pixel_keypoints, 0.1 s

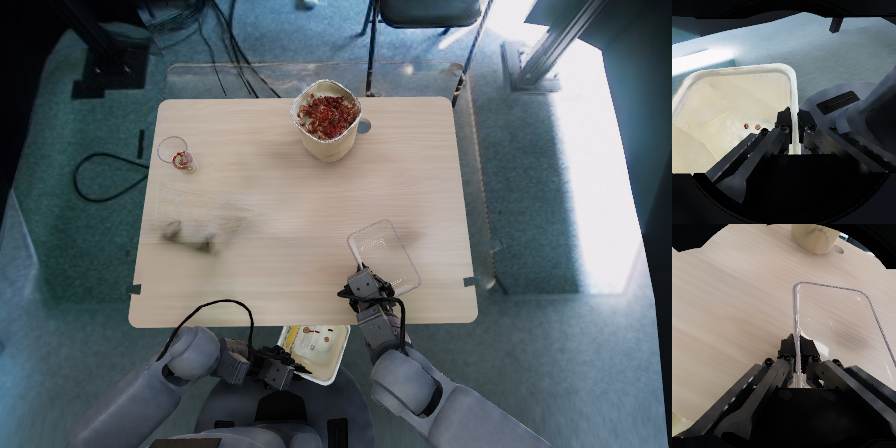R 57 96 788, -15 -51 85, 89 -45 -11, 8. L -67 362 836, 73 40 55, -35 91 -21, 9. Camera 818, 0 -28 -96

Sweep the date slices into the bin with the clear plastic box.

R526631495507580494515572496 L431711500471730501473718499
